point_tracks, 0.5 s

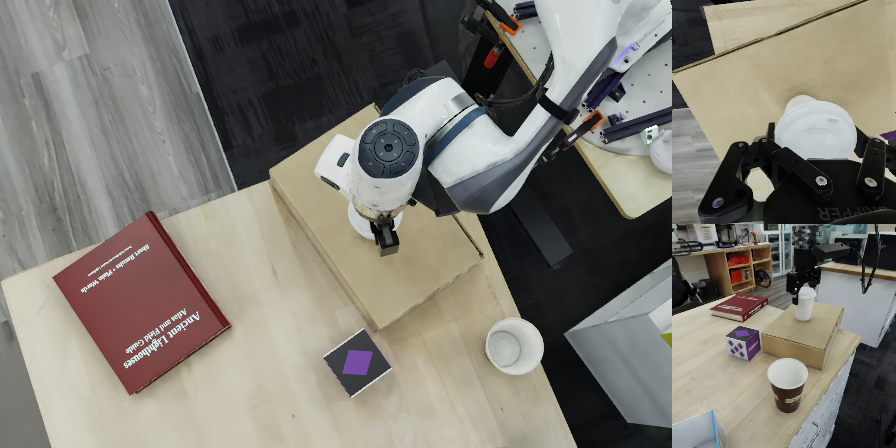R 60 -14 1223, 1 20 98, 26 95 -20, 83. Camera 1350, 0 -20 -98
0: (378.2, 196.7, 1.106)
1: (365.8, 183.8, 1.233)
2: (383.4, 246.5, 1.213)

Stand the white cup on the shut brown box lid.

0: (378.8, 197.7, 1.110)
1: (365.8, 183.5, 1.238)
2: (384.7, 248.8, 1.217)
